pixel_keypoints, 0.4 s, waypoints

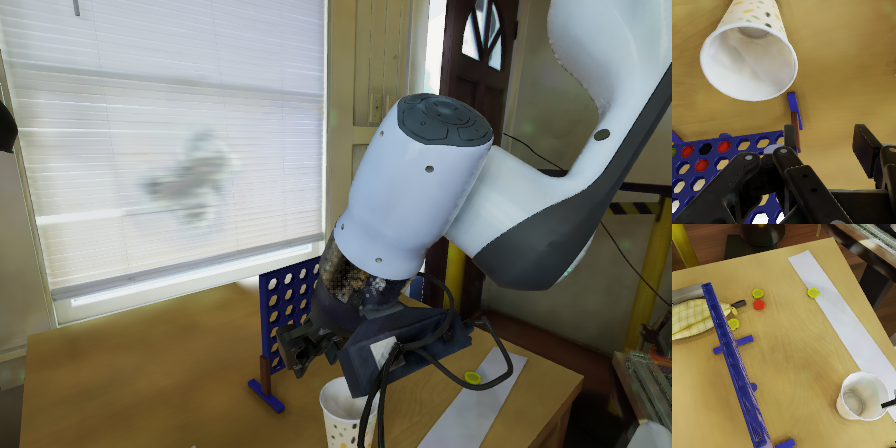R -27 178 449, -30 74 60, -82 11 -56, 46. Camera 479, 1 -97 -25

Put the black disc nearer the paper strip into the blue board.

R482678430490771399444805400
